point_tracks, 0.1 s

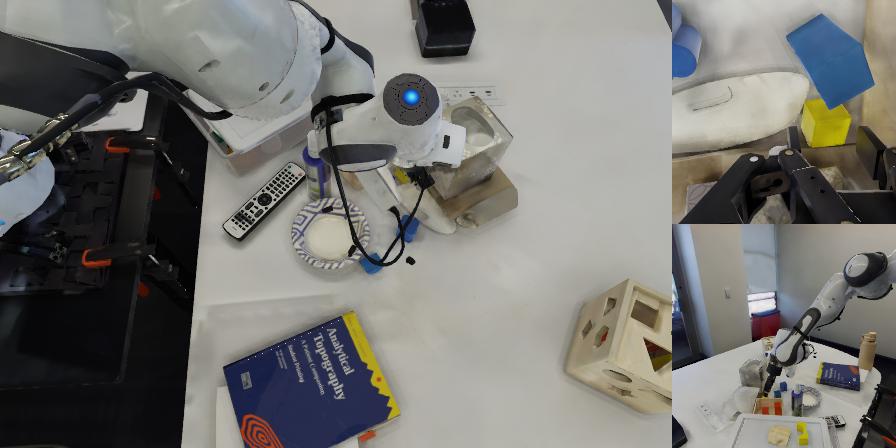R 143 -111 868, 15 13 98, -52 -83 19, 46. Camera 783, -1 -44 -90
0: (408.1, 151.1, 0.751)
1: (416.2, 182.2, 0.862)
2: (398.0, 155.8, 0.875)

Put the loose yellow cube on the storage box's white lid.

0: (408.2, 153.0, 0.759)
1: (416.0, 183.8, 0.870)
2: (398.1, 157.7, 0.883)
